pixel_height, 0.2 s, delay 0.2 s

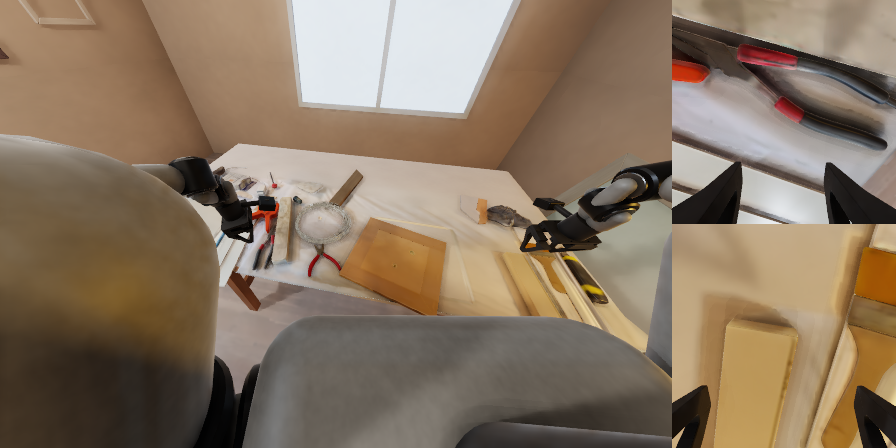R 574 424 320, 0 99 16, 100 0 -1, 77. L -257 428 371, 11 99 4, 35 0 -94, 44. Base. Camera 501, 0 72 70, 100 -1 0

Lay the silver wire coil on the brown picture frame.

R539248077500500500499 L278230068499557498501 B500500500
